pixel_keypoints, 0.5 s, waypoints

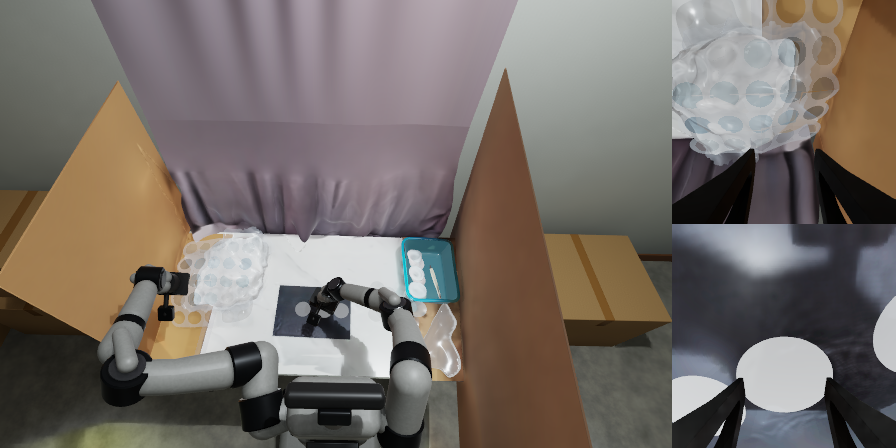R -43 337 1431, 0 57 82, -89 -37 26, 54. L -506 198 1155, -10 24 97, -99 -4 -10, 40. Camera 1387, 2 -56 -83

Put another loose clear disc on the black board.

R488607499495629501481619498 L332587500
